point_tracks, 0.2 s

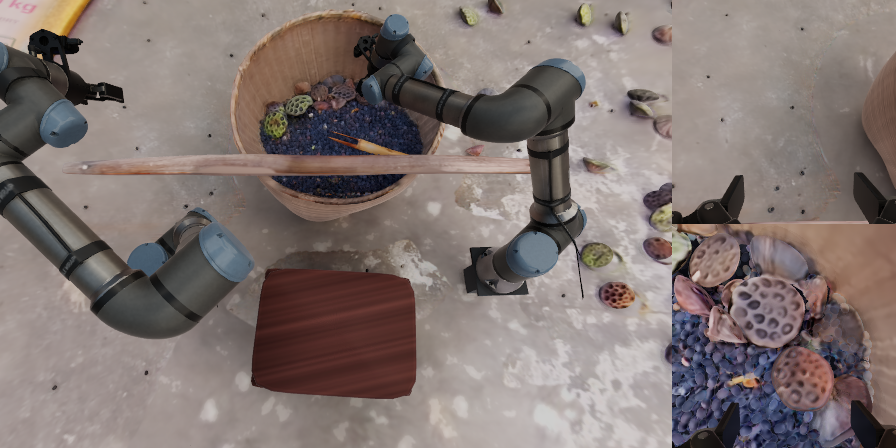R 122 -505 1290, -16 19 97, 71 -66 24, 88. L -576 -309 863, -1 -14 99, 100 -4 0, 88. Camera 1324, 0 -34 -94
0: (377.7, 68.2, 1.173)
1: (358.7, 96.5, 1.276)
2: (378.7, 80.3, 1.303)
10: (68.3, 88.0, 0.744)
11: (126.4, 98.9, 0.863)
12: (83.2, 100.6, 0.862)

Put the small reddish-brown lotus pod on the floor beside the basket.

0: (375.3, 73.9, 1.223)
1: (357.4, 100.7, 1.327)
2: (376.8, 85.0, 1.352)
